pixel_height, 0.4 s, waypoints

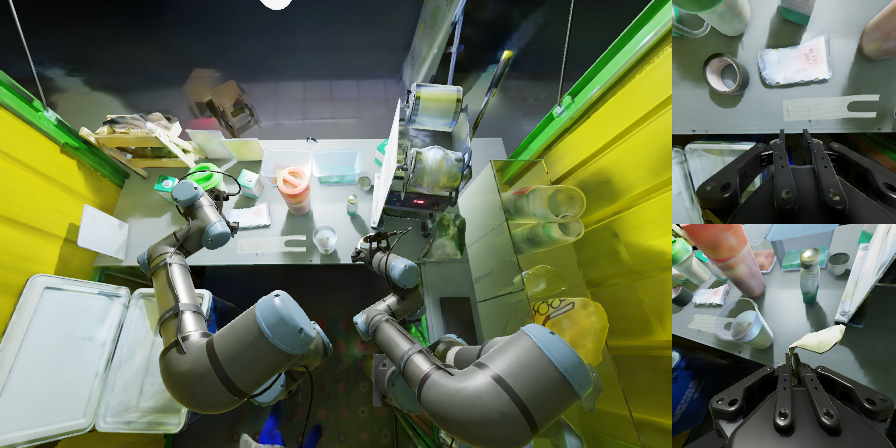R 79 1010 313, -36 80 48, 92 24 30, 7. L -402 956 359, 0 100 0, 100 0 0, 30. Camera 1117, -1 92 38, 100 1 0

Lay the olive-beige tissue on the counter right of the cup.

R350244058475472493493 L228234162500500500501
